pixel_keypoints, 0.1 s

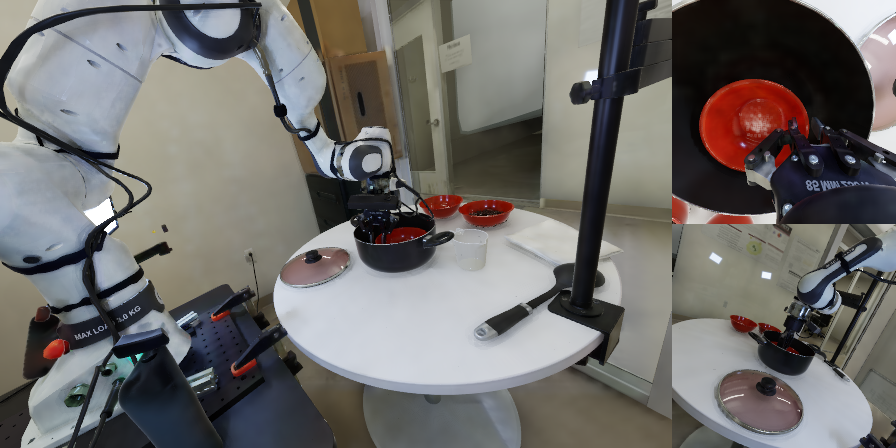R 134 55 793, 8 92 38, -93 -7 37, 32. Camera 399, -23 -92 -33

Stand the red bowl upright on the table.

R542475507552528505534525511
